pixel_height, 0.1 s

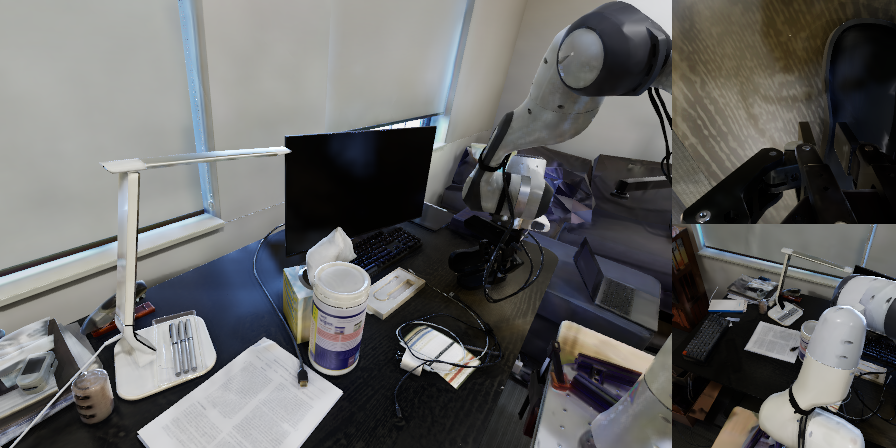R 492 545 784, 2 100 -5, -42 5 91, 23. Camera 596, 4 47 88, 100 -8 0

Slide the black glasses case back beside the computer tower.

R492279038502499500501
